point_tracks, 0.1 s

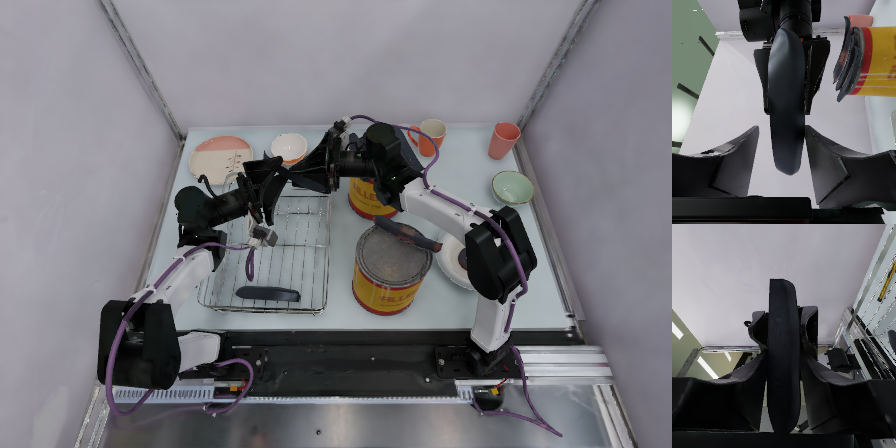R -82 -104 790, -100 -5 8, 4 54 84, 37. L -115 -111 788, 93 -36 4, 12 41 90, 55. Camera 953, -2 -52 -86
0: (353.7, 177.0, 0.781)
1: (295.2, 165.5, 0.766)
2: (298.7, 183.1, 0.815)
10: (227.8, 191.7, 0.783)
11: (285.9, 180.7, 0.822)
12: (276.9, 161.5, 0.754)

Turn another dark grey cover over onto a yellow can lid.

0: (355.5, 176.0, 0.777)
1: (297.2, 166.5, 0.767)
2: (299.7, 179.8, 0.805)
10: (226.9, 192.8, 0.782)
11: (285.1, 182.1, 0.823)
12: (275.8, 162.1, 0.753)
